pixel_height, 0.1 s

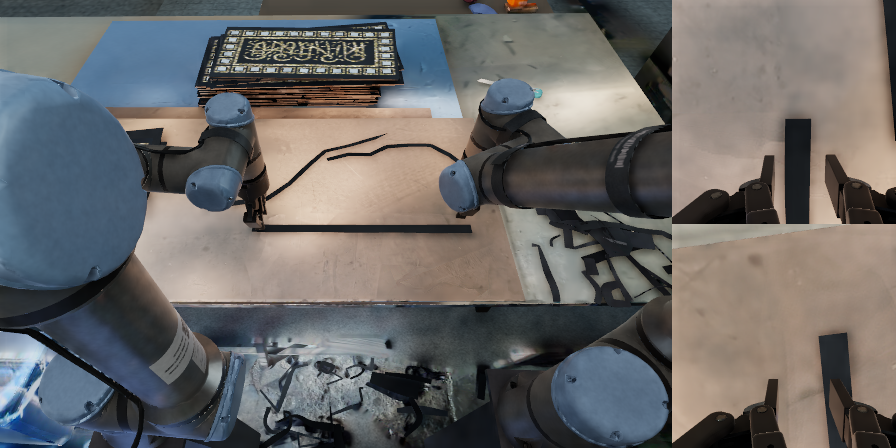R 283 715 537, 0 100 0, -13 0 -99, 36. L -181 718 511, 0 100 0, 1 0 100, 36. Camera 762, -1 82 57, 100 1 0

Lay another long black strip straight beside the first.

R458183044500537500499 L261218044500500500499
